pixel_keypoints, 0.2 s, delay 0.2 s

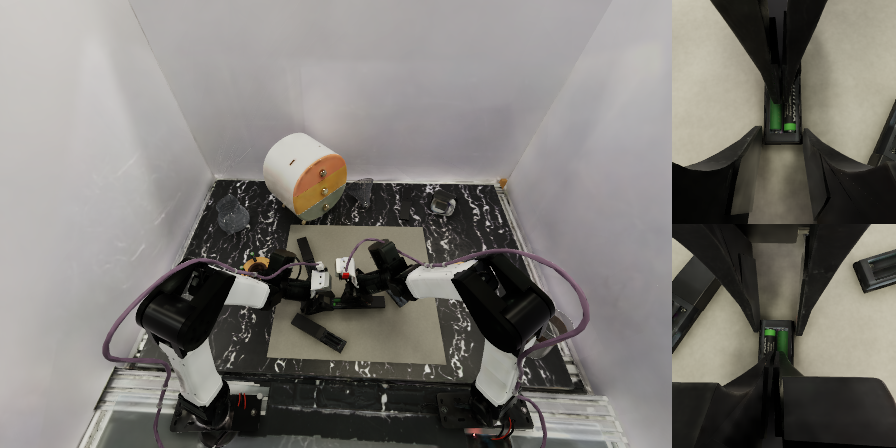R 20 211 830, -85 35 39, -3 -77 63, 2. L -14 223 841, 92 24 31, 1 78 -62, 34. Camera 817, -3 -62 -78

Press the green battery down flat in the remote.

R549578484510596491510590484 L455605500495624507495605494
